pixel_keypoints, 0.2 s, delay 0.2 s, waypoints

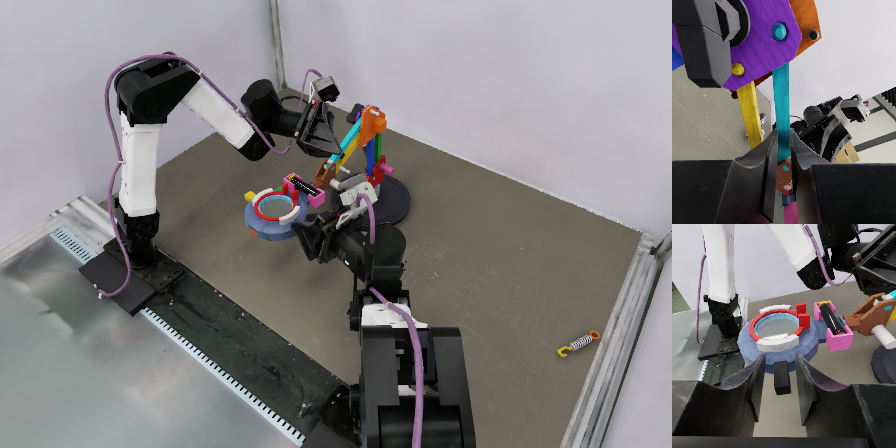R -54 -5 777, -67 -62 41, 71 -39 58, 31. L 5 -149 891, 87 25 -43, -34 -34 -88, 11. Camera 776, -1 -68 -73

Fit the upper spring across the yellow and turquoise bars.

R516563500456509496479489502 L453374500501384506504392495
